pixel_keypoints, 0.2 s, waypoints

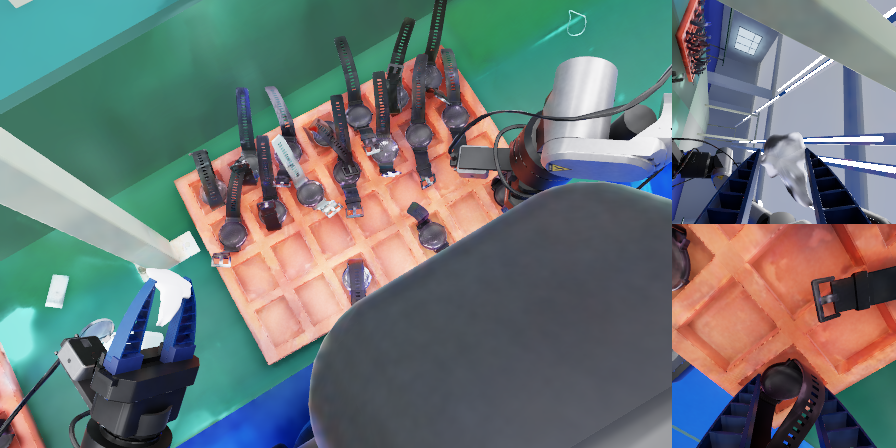R 278 -48 901, 0 22 97, 17 -96 22, 44. L -170 70 576, 29 -95 -10, -48 -6 -88, 44. Camera 897, 0 -22 -97

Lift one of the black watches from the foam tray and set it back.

R698422504672466509673448498 L305762500328602534342602468
